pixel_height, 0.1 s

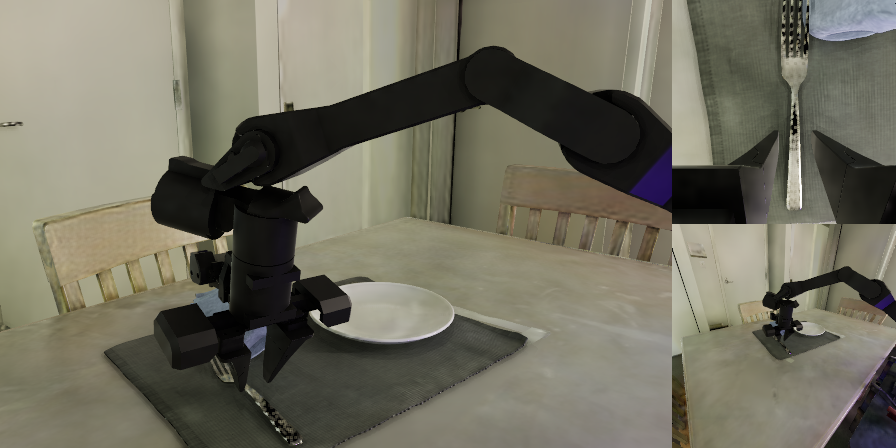R -83 285 504, -12 98 18, 83 0 56, 27. Camera 320, 0 24 97, 100 0 0

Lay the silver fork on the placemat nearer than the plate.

R255378032500500501501
